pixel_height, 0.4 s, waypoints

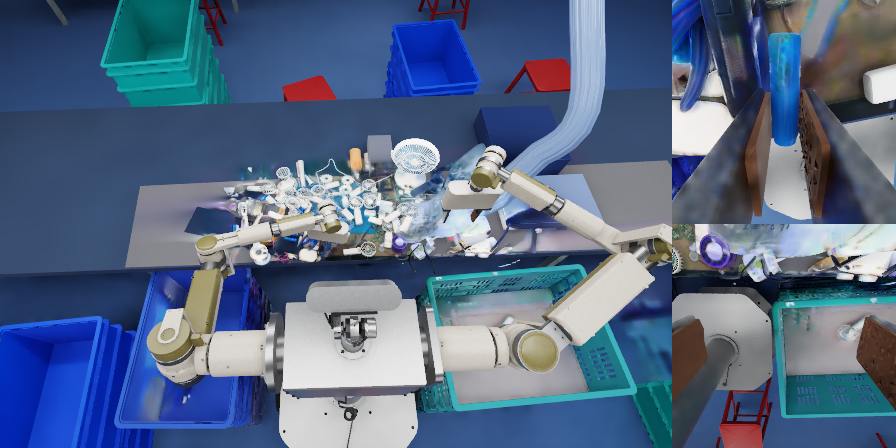R 376 1004 562, -1 100 -2, 100 1 3, 84. L -47 1281 595, 0 100 0, 98 1 -18, 14. Camera 1338, -1 88 47, 100 1 0

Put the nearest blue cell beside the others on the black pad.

R459217334500500500500 L316243054500550500496
